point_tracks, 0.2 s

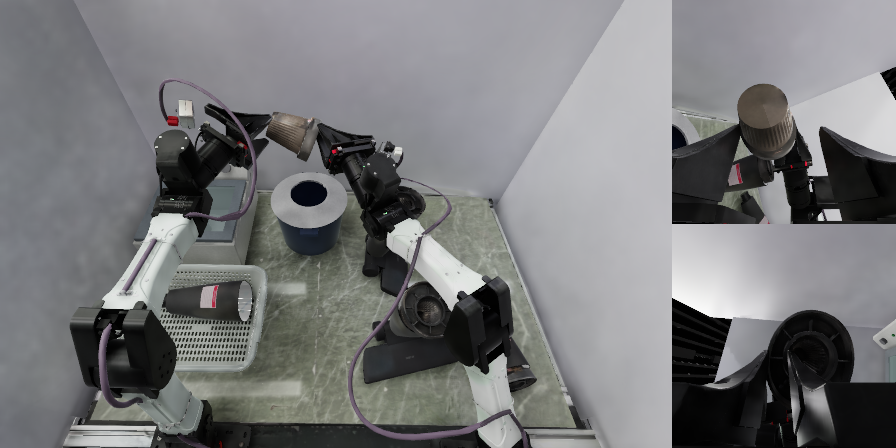R -27 -203 721, -37 -86 36, -25 46 85, 22. L -156 -198 692, 49 -77 41, 28 -31 -91, 87. Camera 867, 2 -63 -78
0: (344.2, 175.7, 0.678)
1: (325.7, 125.1, 0.704)
2: (321.5, 138.3, 0.739)
10: (226.3, 170.1, 0.643)
11: (264.2, 114.9, 0.643)
12: (260.3, 143.9, 0.741)

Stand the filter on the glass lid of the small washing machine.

0: (343.8, 176.3, 0.680)
1: (324.1, 129.3, 0.715)
2: (322.1, 135.6, 0.732)
10: (236.1, 162.7, 0.669)
11: (276.0, 113.2, 0.677)
12: (268.9, 142.4, 0.772)
